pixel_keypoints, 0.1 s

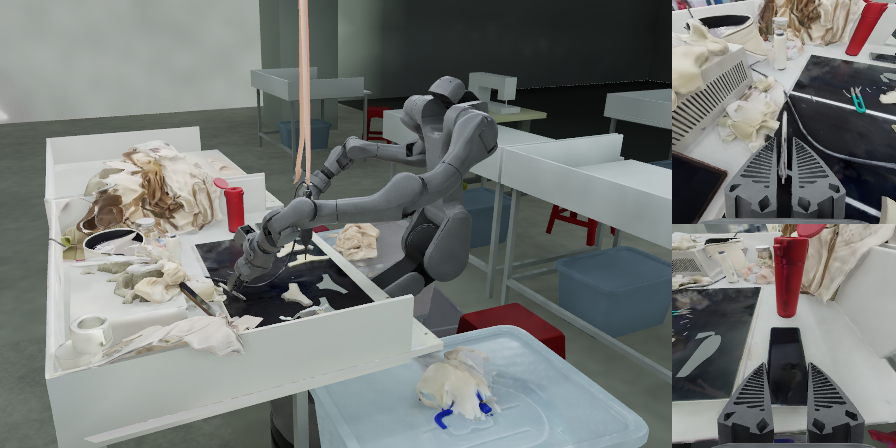R -203 -13 2346, -67 75 1, -35 -32 88, 74. L -297 185 1752, -46 54 71, 71 -25 65, 25. Camera 803, 0 -94 -34

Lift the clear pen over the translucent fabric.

R469461500452498508447491493 L415565501406592500395597503
